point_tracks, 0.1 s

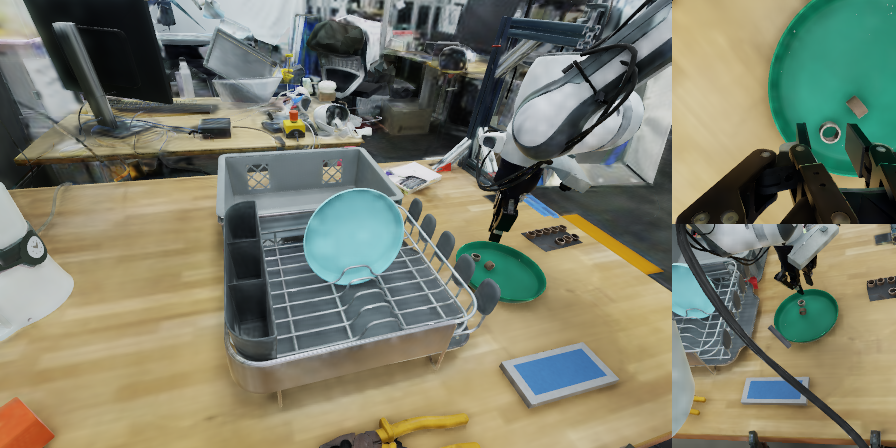R 345 18 703, -4 83 56, -36 51 -78, 32. Camera 480, 5 -81 -58
0: (514.5, 182.3, 0.636)
1: (495.1, 225.9, 0.723)
2: (495.7, 238.8, 0.683)

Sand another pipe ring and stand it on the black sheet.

0: (504.4, 188.4, 0.641)
1: (486.5, 230.4, 0.730)
2: (484.0, 243.1, 0.691)
